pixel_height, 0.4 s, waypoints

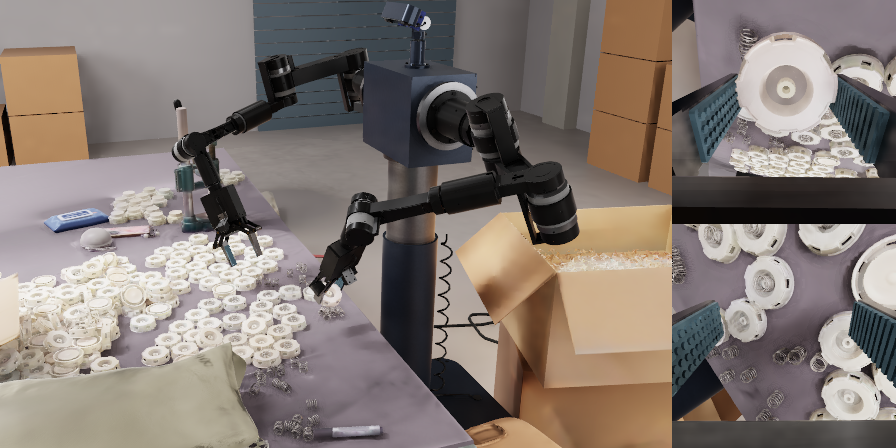R -243 773 1832, 39 88 -27, -83 47 30, 80. L -19 779 1642, -23 83 50, -74 19 -65, 60. Camera 873, 0 34 94, 100 0 0

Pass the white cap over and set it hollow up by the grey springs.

R235270073504483524503 L331306068473504489489
